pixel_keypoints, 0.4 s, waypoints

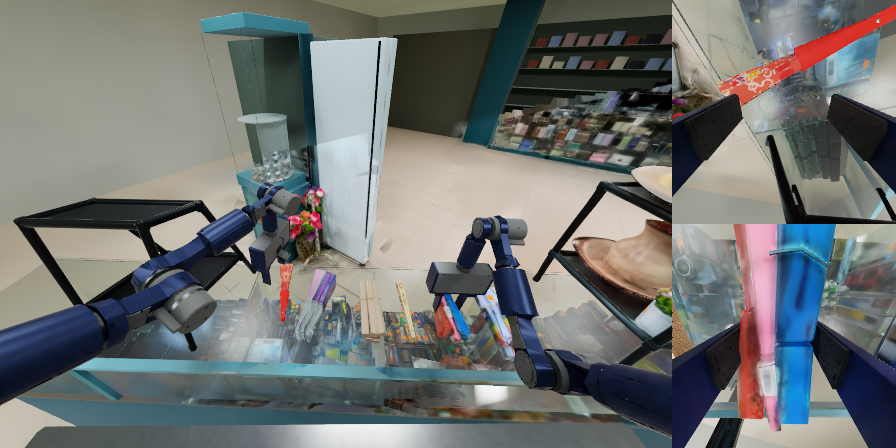R 343 259 713, 0 82 57, 100 2 -4, 57. L -207 156 766, -11 77 63, -31 58 -76, 85. Base. Camera 658, 0 -82 -58

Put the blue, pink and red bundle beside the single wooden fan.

R621586502593623502626625501 L437531500430589494447551504 B500500500
